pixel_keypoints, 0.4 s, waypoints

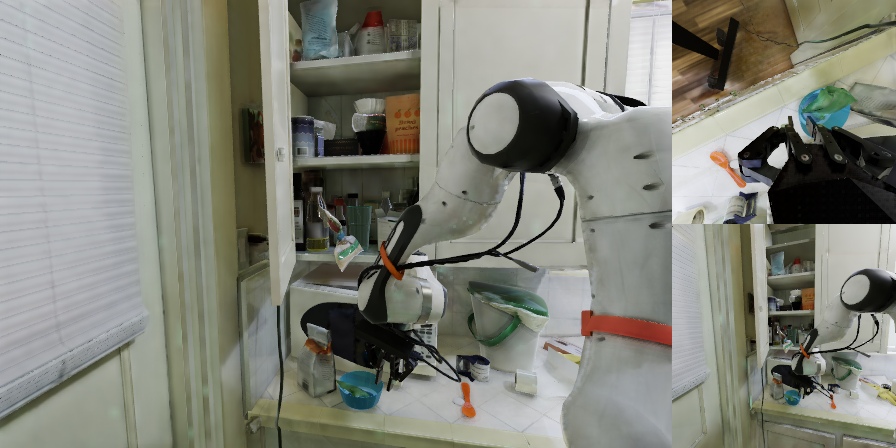R 122 397 814, -14 97 21, -79 -24 56, 30. Camera 560, -1 -99 -10

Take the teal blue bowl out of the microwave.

R556668505556739504537721509
